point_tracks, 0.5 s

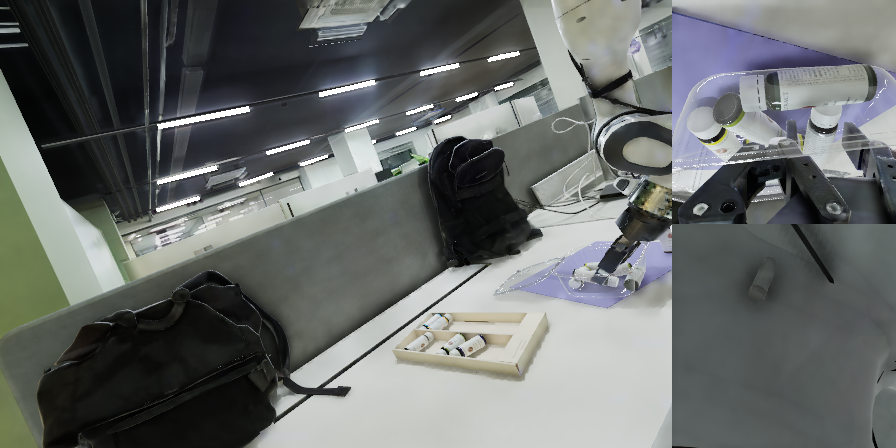R 577 111 718, -16 84 52, -78 22 -59, 38. Camera 391, -38 -93 -6
0: (637.3, 229.4, 0.656)
1: (606.6, 271.4, 0.735)
2: (598.1, 279.7, 0.701)

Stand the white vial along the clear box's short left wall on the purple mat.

0: (637.4, 230.7, 0.655)
1: (606.7, 272.8, 0.734)
2: (598.1, 281.0, 0.700)
